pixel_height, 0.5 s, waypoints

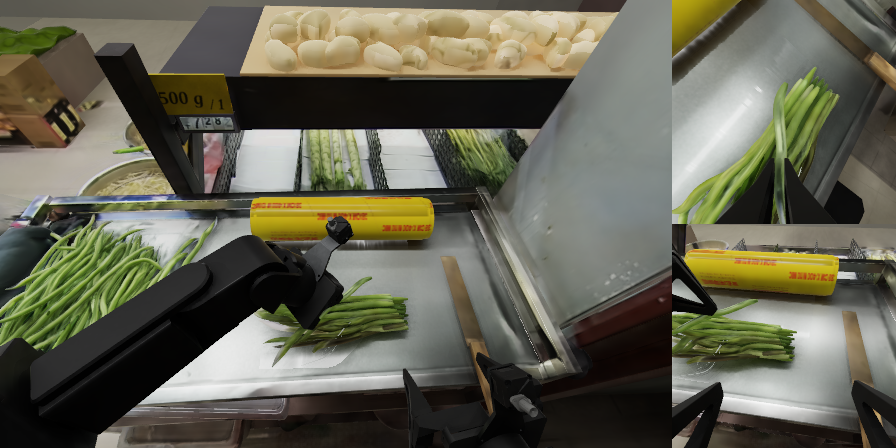R 150 395 77, -17 48 86, 98 0 19, 99. L 11 426 189, 55 82 18, 61 -24 -76, 7. Camera 523, 2 79 62, 100 -3 0

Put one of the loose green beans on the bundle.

R446371128499501500501 L341304085499500502514
